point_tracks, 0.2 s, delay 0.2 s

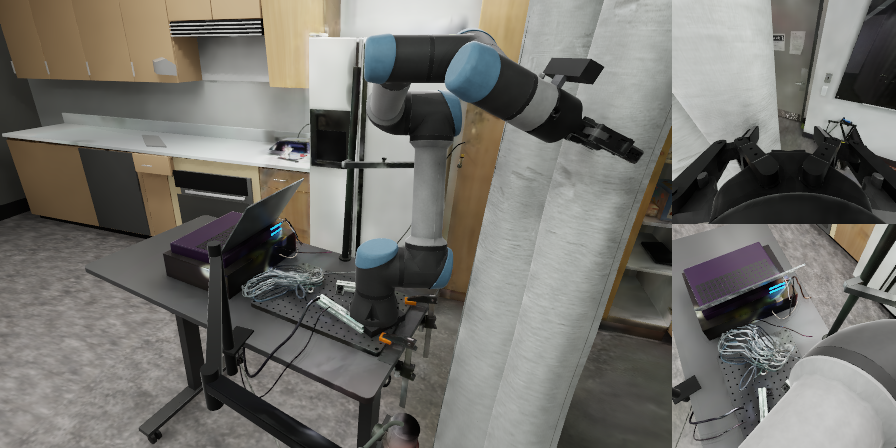R 449 -121 623, 90 35 24, 8 41 -91, 85. Camera 746, 0 -91 -41
0: (556.1, 118.1, 0.595)
1: (591.1, 142.2, 0.671)
2: (638.8, 157.3, 0.576)

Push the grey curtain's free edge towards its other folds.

0: (553.4, 115.5, 0.621)
1: (587.3, 138.8, 0.697)
2: (632.4, 152.7, 0.602)
